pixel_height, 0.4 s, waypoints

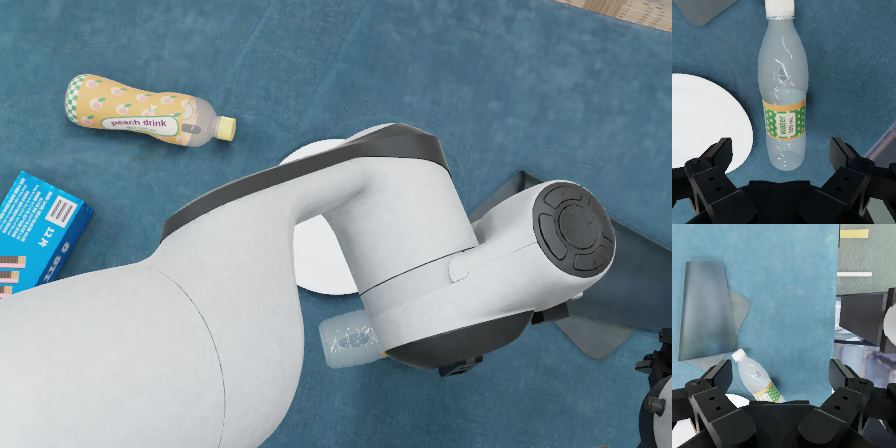R 247 676 -12, 2 100 1, -31 1 -95, 85. L 93 851 103, -21 98 -5, 18 -1 -98, 85. Camera 992, 0 97 23, 100 0 0

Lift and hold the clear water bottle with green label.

L438310123500497505500
